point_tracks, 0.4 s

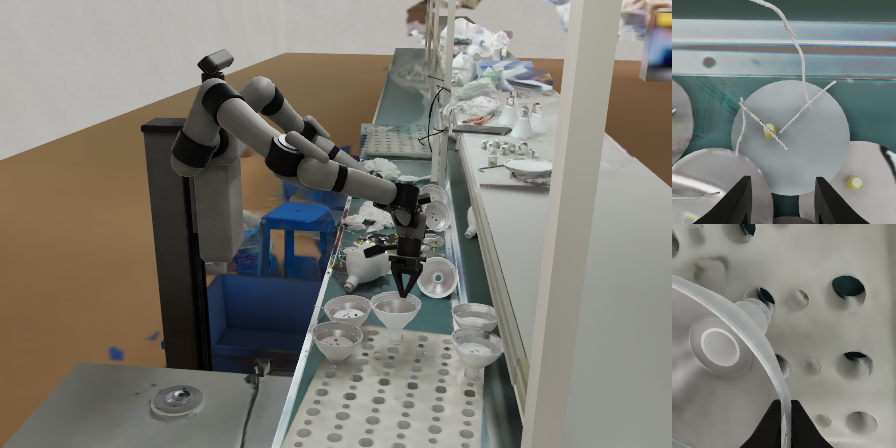R 164 166 1641, -10 99 5, 42 0 91, 4. L 283 36 2259, 68 70 21, -9 36 -93, 27. Camera 879, 0 -94 -34
0: (409.5, 243.4, 1.635)
1: (402.4, 293.3, 1.630)
2: (405.6, 292.5, 1.651)
10: (397.6, 209.3, 2.234)
11: (421.8, 237.5, 2.237)
12: (421.4, 232.3, 2.280)

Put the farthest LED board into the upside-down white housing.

0: (409.8, 245.7, 1.633)
1: (402.7, 295.6, 1.627)
2: (405.4, 295.0, 1.645)
10: (398.5, 210.5, 2.238)
11: (422.3, 238.9, 2.244)
12: (421.3, 233.7, 2.288)
